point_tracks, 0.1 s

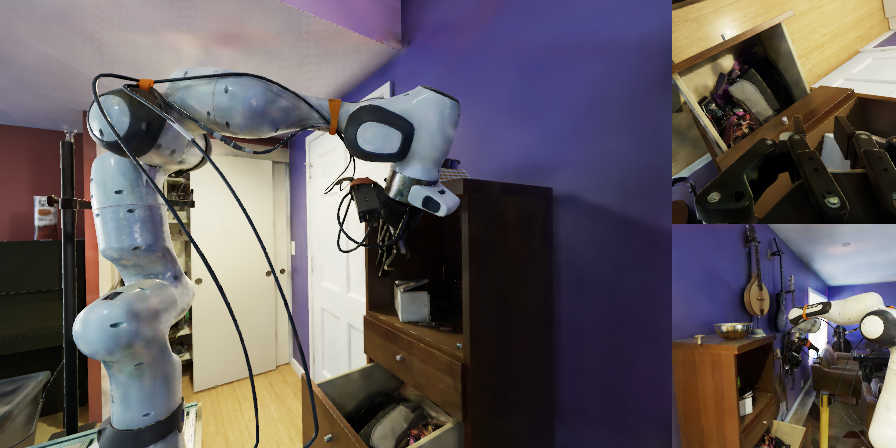R 104 93 579, -17 86 49, -6 -50 86, 31. Camera 511, -1 -100 0
0: (399.4, 218.7, 0.521)
1: (386.5, 274.3, 0.558)
2: (381.4, 259.3, 0.601)

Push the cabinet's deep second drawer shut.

0: (384.5, 270.8, 0.492)
1: (374.1, 323.0, 0.537)
2: (367.1, 303.0, 0.577)
